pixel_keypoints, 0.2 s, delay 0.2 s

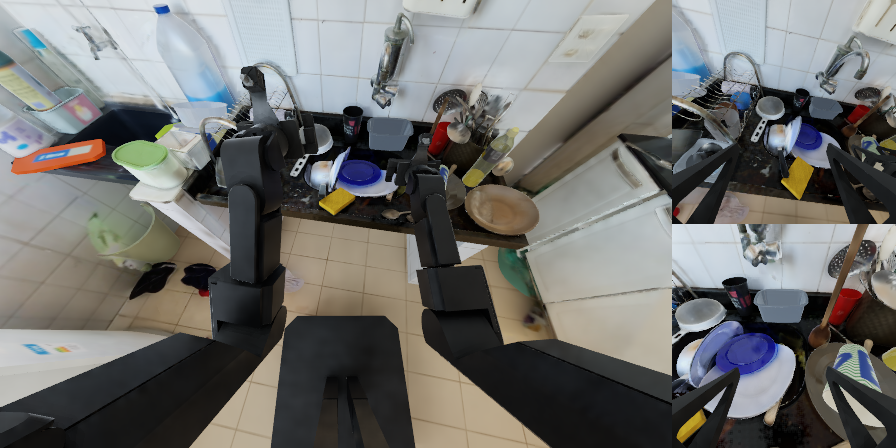R 222 -185 592, 4 -57 82, 100 4 -2, 99. L -102 -204 409, 13 -63 77, 98 -1 -18, 99. Base. Camera 570, 0 -50 -86

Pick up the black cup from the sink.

R582434500551411500589414500 L431387500480356501429365500 B519499511
